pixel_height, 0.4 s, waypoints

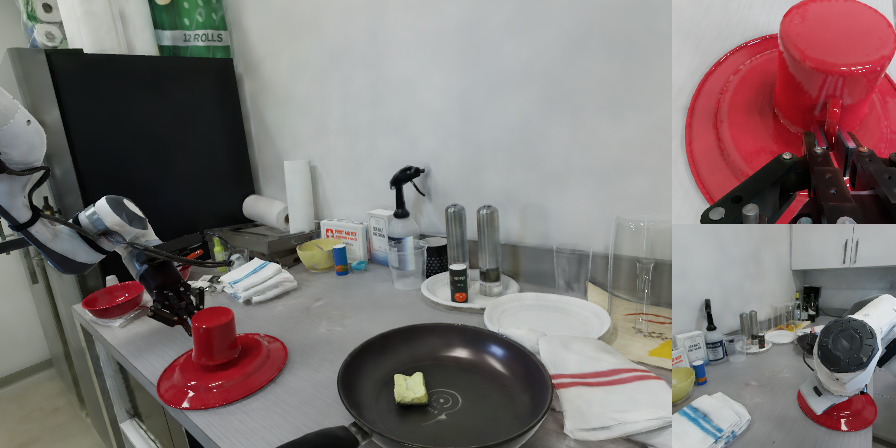R -332 364 749, 57 70 -43, -58 -3 -81, 10. Camera 441, -3 23 97, 99 12 0

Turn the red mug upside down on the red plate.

R201330071496499487491
